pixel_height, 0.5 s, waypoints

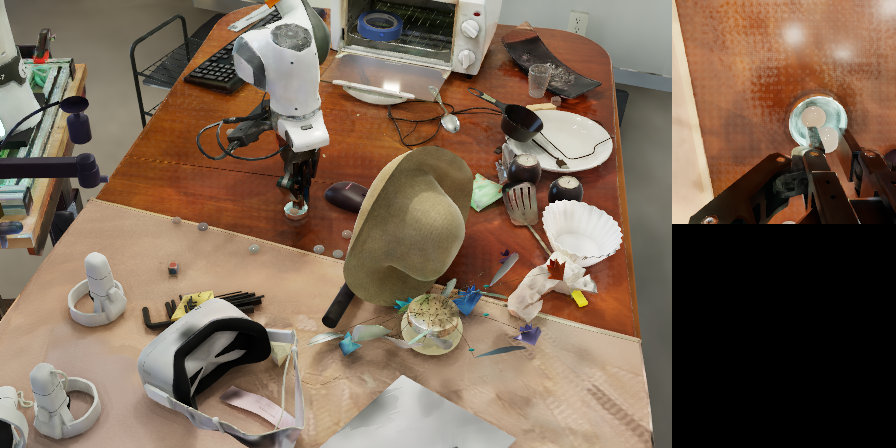R -67 977 1220, 1 100 0, 42 0 91, 18. Camera 1009, 0 65 76, 100 0 0

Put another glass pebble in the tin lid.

R300203027499500500493
